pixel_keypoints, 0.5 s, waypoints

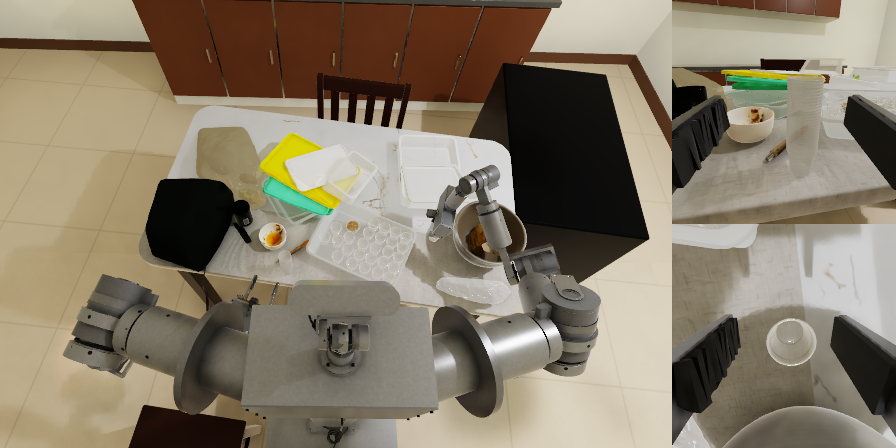R 362 13 1478, -13 44 89, 30 -84 46, 54. L -233 195 1318, 32 -86 41, 95 28 -14, 72. Camera 1382, 2 -48 -87

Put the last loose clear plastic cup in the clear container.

R615483501601521498604492502 L416639500442593501419582499
